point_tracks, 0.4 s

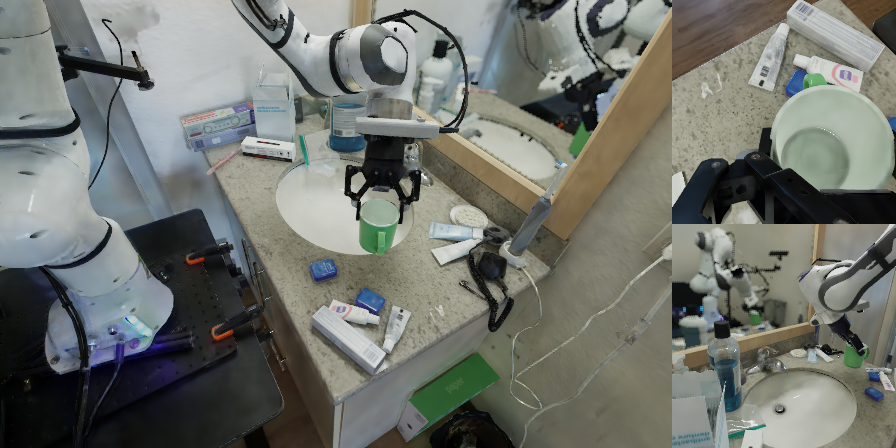R 82 -7 648, -7 99 9, -100 -8 4, 76. Camera 589, 2 -70 -71
0: (384.1, 157.5, 0.637)
1: (403.8, 222.5, 0.646)
2: (353.8, 218.7, 0.650)

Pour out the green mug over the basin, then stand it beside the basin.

0: (376.8, 152.0, 0.650)
1: (389.2, 214.4, 0.661)
2: (360.4, 213.8, 0.661)
